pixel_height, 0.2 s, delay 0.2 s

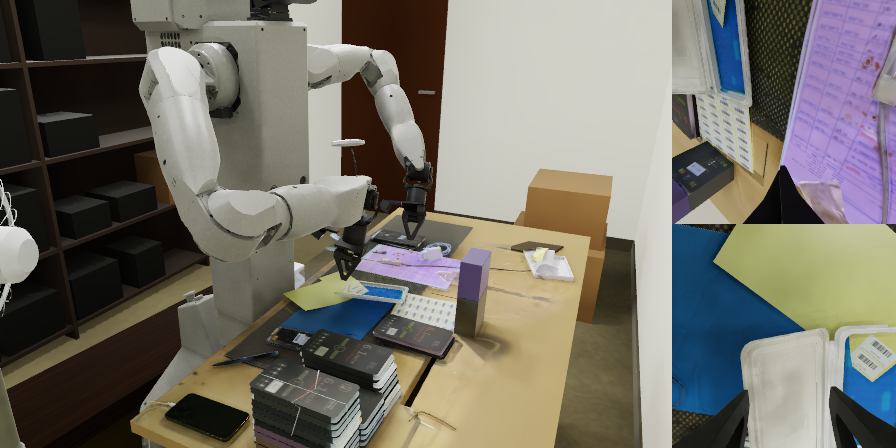R 28 572 1212, -17 98 6, 31 0 95, 49. L 221 566 1443, -18 79 -59, 21 62 76, 0. Camera 679, 0 34 94, 100 0 0

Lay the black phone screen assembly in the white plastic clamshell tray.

R329278113498502494501 L411236113500500500500
